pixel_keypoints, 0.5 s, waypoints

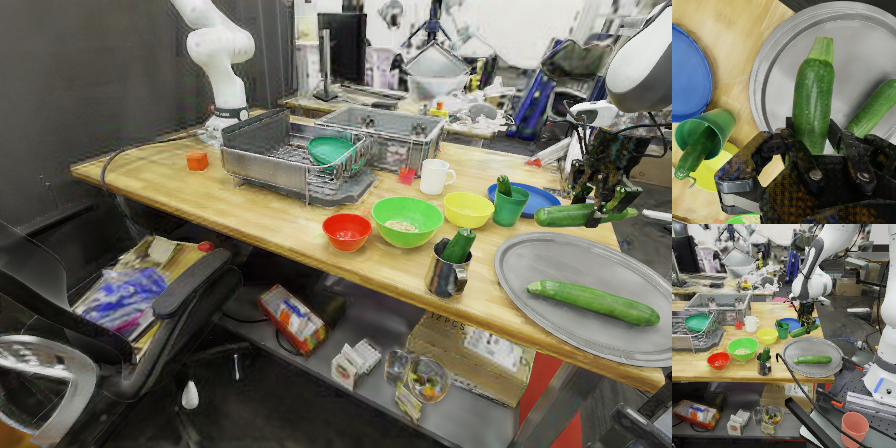R 483 -17 633, 0 84 54, 4 54 -84, 42. Camera 444, 2 -84 -55

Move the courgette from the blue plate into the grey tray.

R760453550729525519737535575
